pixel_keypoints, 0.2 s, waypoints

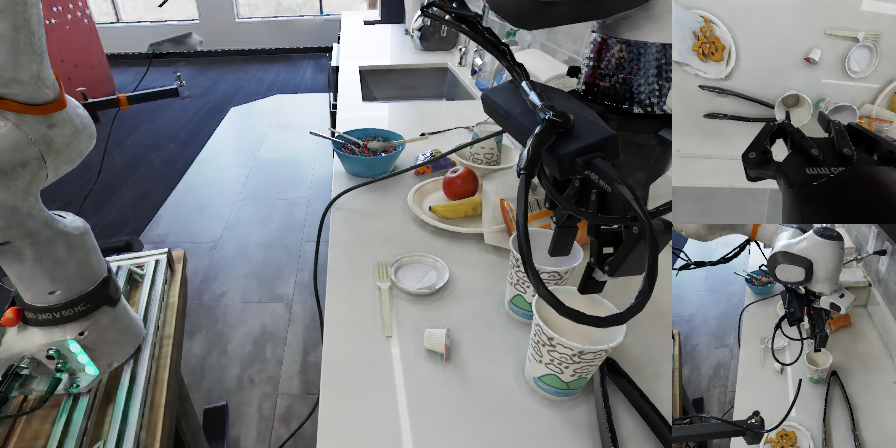R 241 43 416, 4 83 56, -6 -56 83, 55. Camera 446, -4 -83 -55

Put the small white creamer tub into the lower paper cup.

R746400526747599507694532515
